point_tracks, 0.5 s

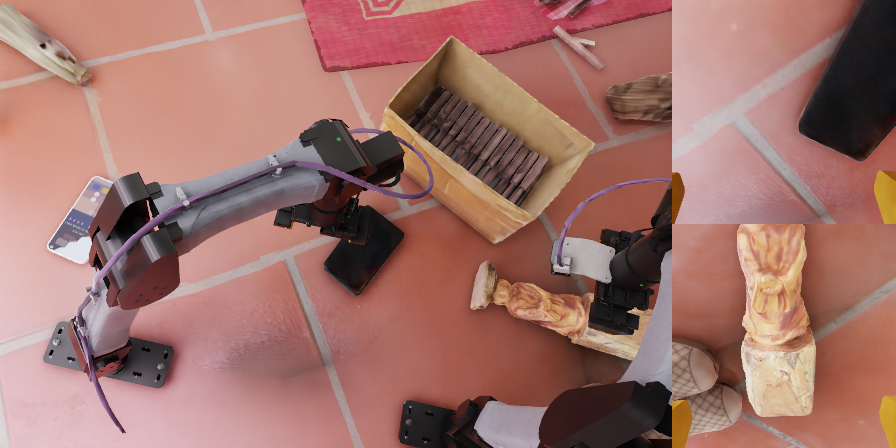R 409 97 726, 6 37 93, 32 -89 33, 92. L -23 7 780, -10 36 93, 98 22 2, 92. Camera 857, 10 -34 -93
0: (643.8, 264.6, 0.614)
1: (596.4, 321.9, 0.707)
2: (605.9, 254.3, 0.744)
10: (328.0, 199.0, 0.669)
11: (354.9, 235.7, 0.782)
12: (288.6, 221.0, 0.779)

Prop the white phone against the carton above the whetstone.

0: (642.2, 264.9, 0.611)
1: (593.4, 324.2, 0.702)
2: (601.3, 255.8, 0.742)
10: (260.3, 178.3, 0.648)
11: (298.8, 209.2, 0.767)
12: (229.5, 224.3, 0.746)
